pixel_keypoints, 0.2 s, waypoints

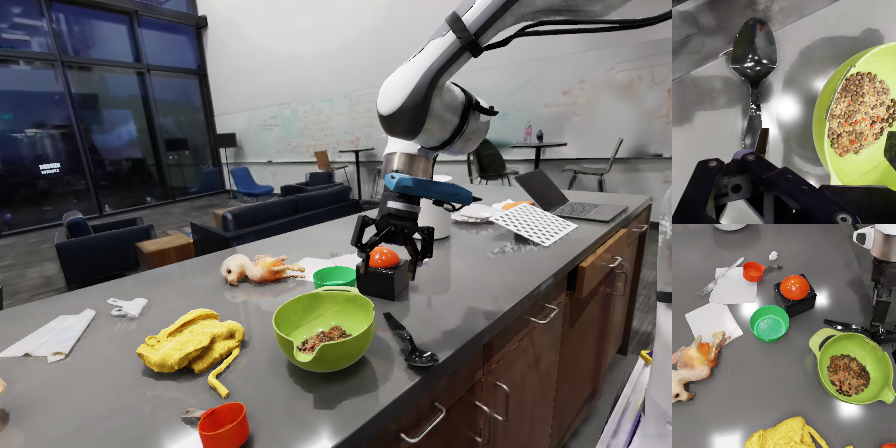R 92 97 605, -17 99 2, -96 -16 -24, 88. Camera 397, -8 -96 -25

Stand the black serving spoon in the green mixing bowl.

R574491549590590541536579544
